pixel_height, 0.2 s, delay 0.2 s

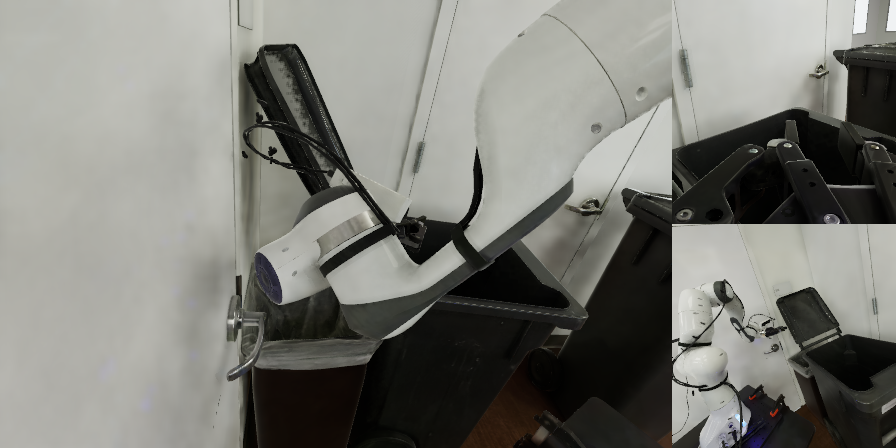R 183 265 570, 69 2 72, 72 6 -69, 36. Camera 591, 6 46 88, 99 -12 0

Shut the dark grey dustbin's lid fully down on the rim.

R375219316507453452499
